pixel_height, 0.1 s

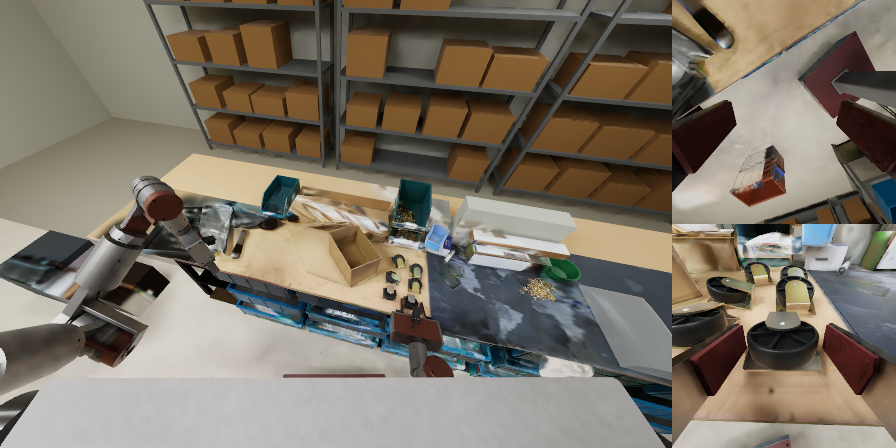R 281 813 335, 20 40 90, 98 0 -22, 64. L -410 631 400, 4 100 -1, 72 -4 -69, 84. Base. Camera 830, 0 74 67, 100 -1 0

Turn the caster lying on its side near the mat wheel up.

R411304024500500500499 L208262199 B500500500
